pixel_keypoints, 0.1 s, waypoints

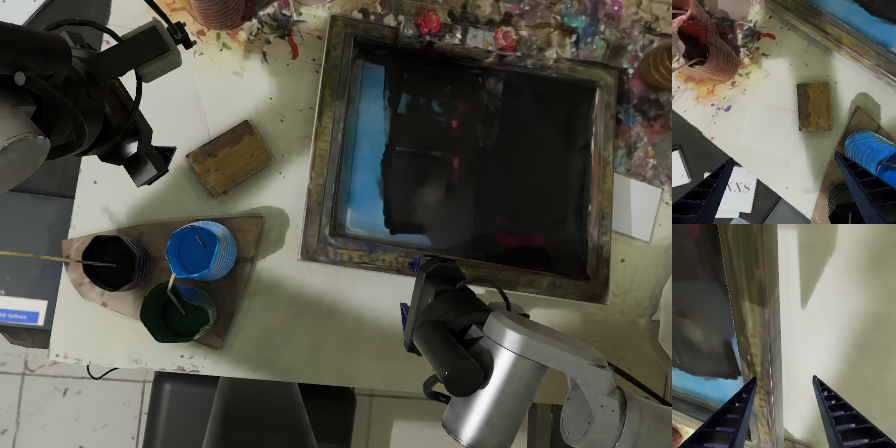R 102 86 813, -10 -20 97, -17 97 18, 58. L -216 -128 669, 21 -19 96, 54 84 5, 101. Camera 873, 14 -4 -99

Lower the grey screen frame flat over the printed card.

R588639546572562542562634538 L246332500341402500282261500
